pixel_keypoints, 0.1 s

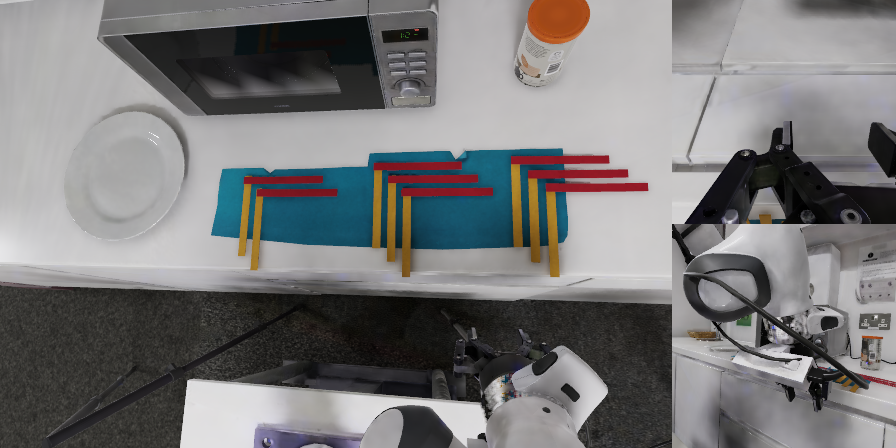R 238 167 676, 18 -24 95, -98 0 19, 61. Camera 714, -20 -21 -96

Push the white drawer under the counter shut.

done
